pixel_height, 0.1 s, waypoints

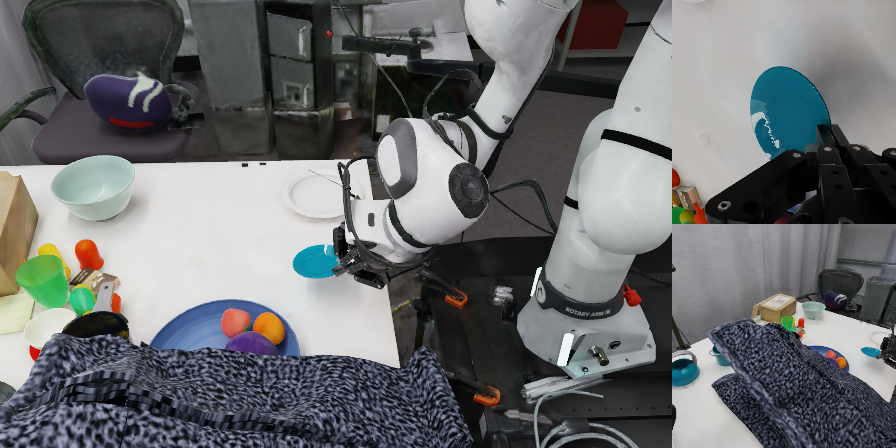R 10 702 680, -46 81 38, 62 59 -52, 5. Camera 779, 0 66 75, 100 0 0

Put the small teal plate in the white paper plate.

R339247075503518500495
